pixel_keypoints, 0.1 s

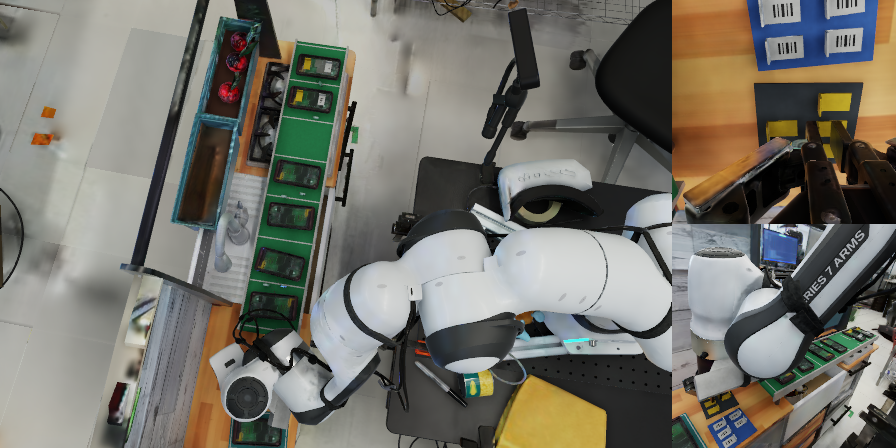R -205 354 1202, -17 21 96, -22 95 -24, 15. Camera 1291, 0 -25 -97

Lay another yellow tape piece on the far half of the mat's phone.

R411740500413725499410743501
